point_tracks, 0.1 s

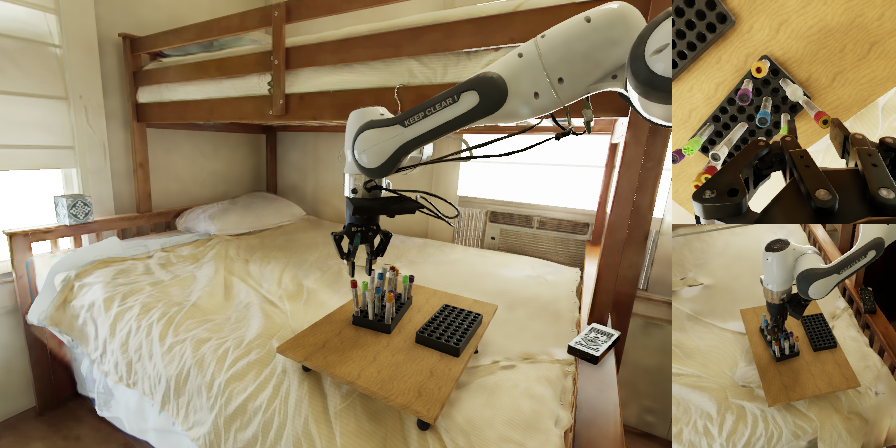R 54 104 809, -3 97 22, -96 4 -28, 36. Camera 617, 3 -98 -22
0: (362.5, 218.2, 0.782)
1: (371.8, 269.8, 0.817)
2: (348.2, 271.7, 0.801)

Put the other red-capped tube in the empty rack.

0: (357.5, 220.1, 0.777)
1: (370.6, 270.9, 0.814)
2: (344.5, 274.3, 0.797)
